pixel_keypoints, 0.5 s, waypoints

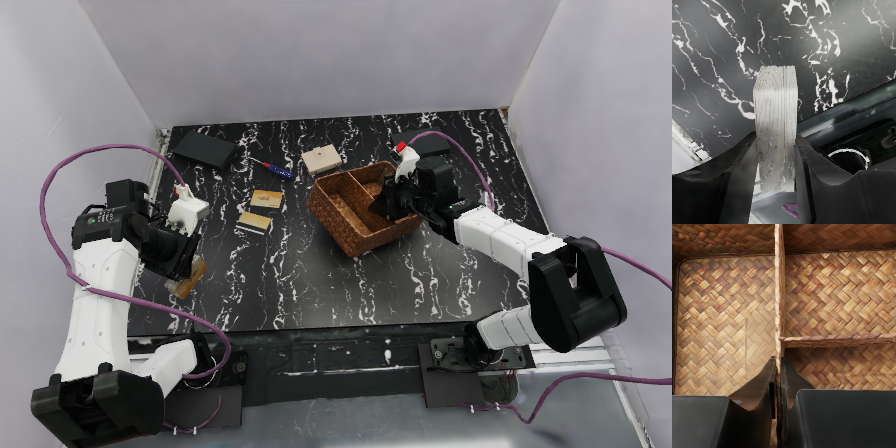R 90 -45 870, -67 -22 71, 74 -25 62, 3. L -320 92 761, 17 21 96, 90 37 -24, 25. Camera 868, -1 -52 -86

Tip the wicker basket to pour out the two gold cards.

R583519556545501565550496554 L309557500356571501341560499
